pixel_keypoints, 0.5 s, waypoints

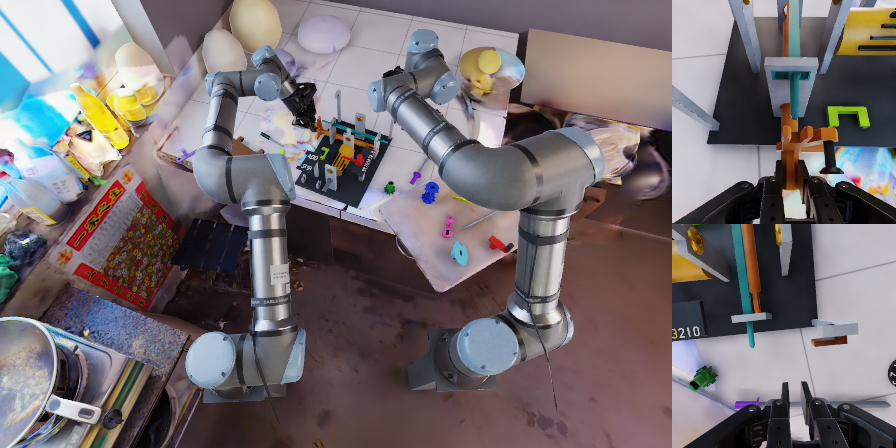R 232 -326 1200, 3 46 89, 51 -77 38, 15. L -81 -360 1347, 48 55 68, -42 83 -38, 18. Camera 1068, -2 -47 -89

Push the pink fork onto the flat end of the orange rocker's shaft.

R575312500566361499572347502 L460318500476359503479353498
